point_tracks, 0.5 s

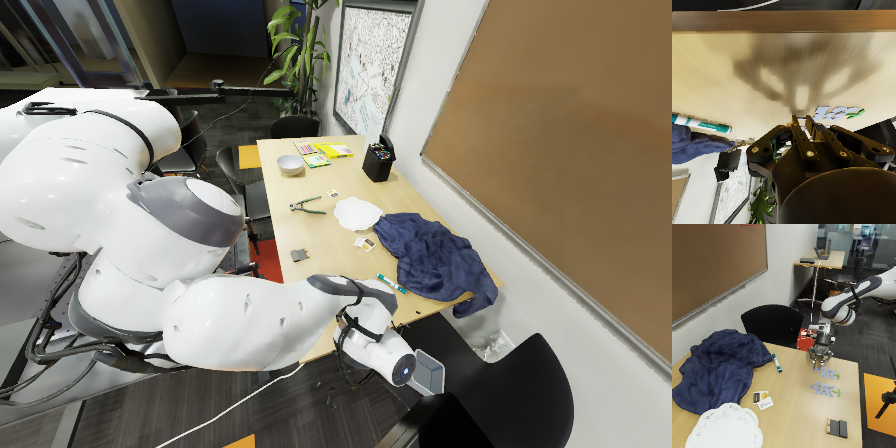R 40 289 744, -29 -2 96, -95 15 -28, 21. Camera 754, 10 -68 -73
0: (360.4, 318.6, 0.630)
1: (352.3, 301.8, 0.750)
2: (341.8, 304.7, 0.739)

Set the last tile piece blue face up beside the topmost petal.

0: (360.0, 318.5, 0.630)
1: (354.0, 301.2, 0.753)
2: (339.7, 305.2, 0.737)
